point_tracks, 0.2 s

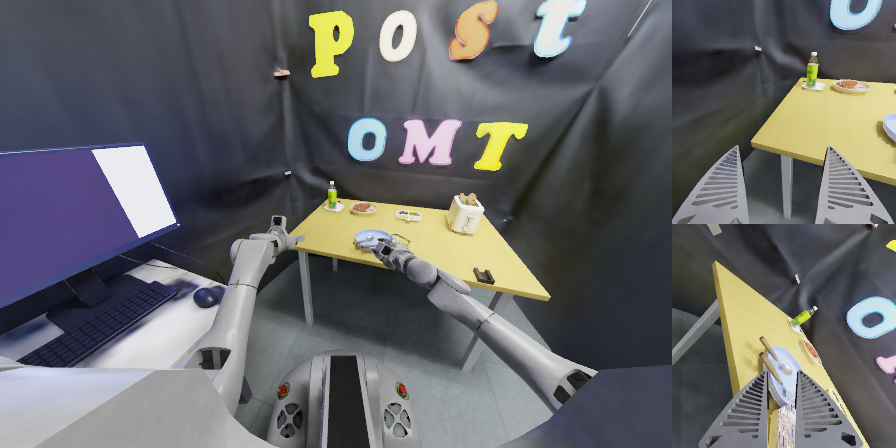R 183 95 861, -25 -17 95, 51 -86 -2, 41. L -210 61 881, -1 -2 100, 100 2 1, 119. Base. Camera 588, 0 -89 -46
0: (391.3, 253.9, 0.746)
1: (373.7, 251.3, 0.861)
2: (380.8, 239.6, 0.860)
10: (282.8, 240.2, 0.761)
11: (305.1, 237.7, 0.881)
12: (274.6, 237.2, 0.880)
base: (0.000, 0.000, 0.000)

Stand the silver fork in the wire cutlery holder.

0: (390.0, 256.2, 0.754)
1: (372.5, 254.1, 0.868)
2: (378.0, 241.5, 0.866)
